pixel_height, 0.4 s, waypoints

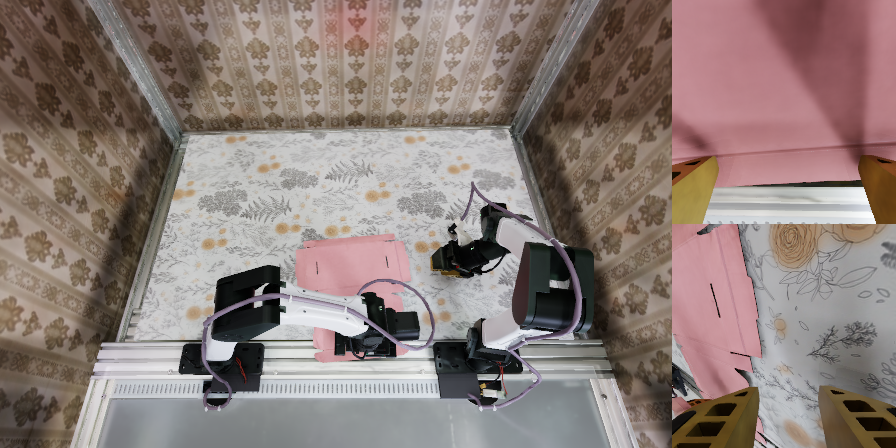R 241 895 382, -58 81 1, 81 58 -5, 35. L 40 932 193, -2 100 -1, 100 2 -2, 86. Camera 946, -3 86 50, 100 3 0

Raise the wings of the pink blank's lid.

R440269051500500499501 L364347018501500500499
